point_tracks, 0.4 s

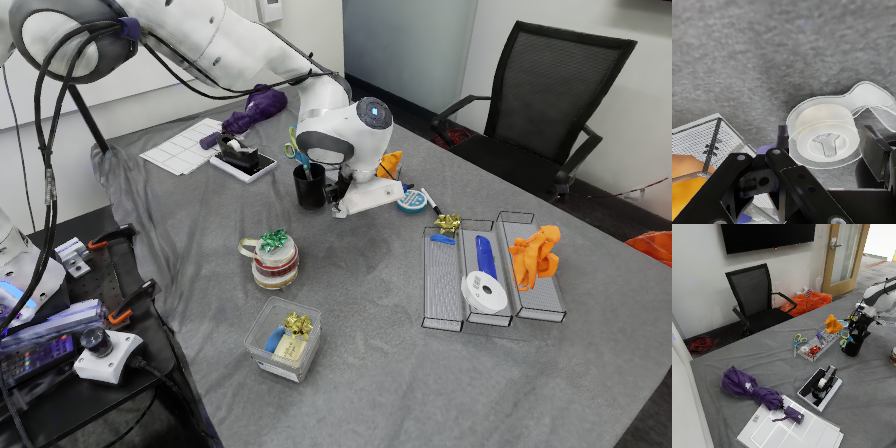R 27 -61 952, -11 40 91, -93 27 -23, 57. Camera 624, -4 -74 -67
0: (353.6, 177.3, 0.843)
1: (359.8, 197.1, 0.961)
2: (332.7, 204.6, 0.943)

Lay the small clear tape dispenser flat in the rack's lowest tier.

0: (357.0, 172.5, 0.787)
1: (363.6, 197.0, 0.898)
2: (348.7, 197.5, 0.899)
